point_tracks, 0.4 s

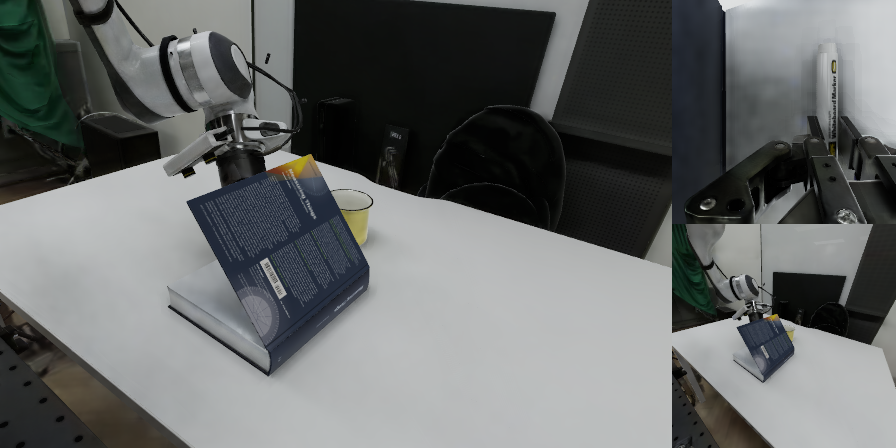R -120 50 658, 22 97 -12, -71 24 66, 15. Camera 429, 7 -88 -48
0: (244.9, 182.2, 0.672)
1: (266.1, 253.5, 0.646)
2: (253.0, 257.8, 0.669)

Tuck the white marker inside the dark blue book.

0: (245.3, 180.7, 0.670)
1: (270.0, 251.2, 0.639)
2: (250.3, 257.5, 0.673)
